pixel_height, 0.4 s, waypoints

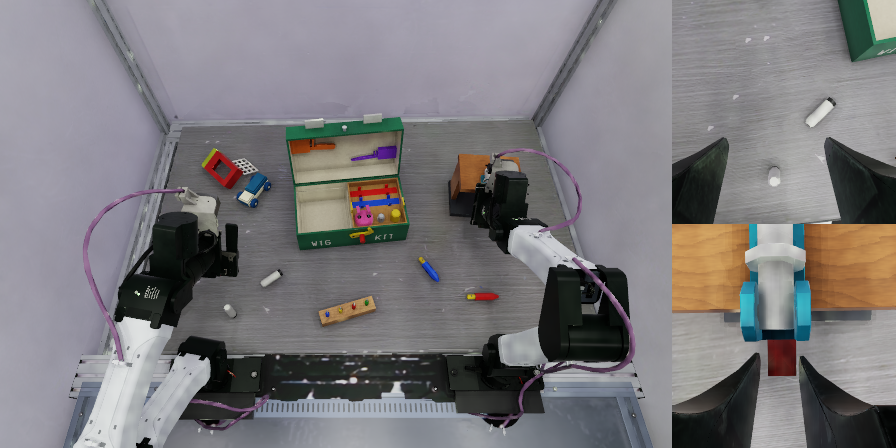R 339 867 529, 8 65 76, 99 0 -10, 29. L -259 744 365, 6 64 76, 100 1 -9, 71. Camera 955, -2 87 50, 100 2 0

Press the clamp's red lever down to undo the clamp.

R482212088500501500475 L218252211500500500499
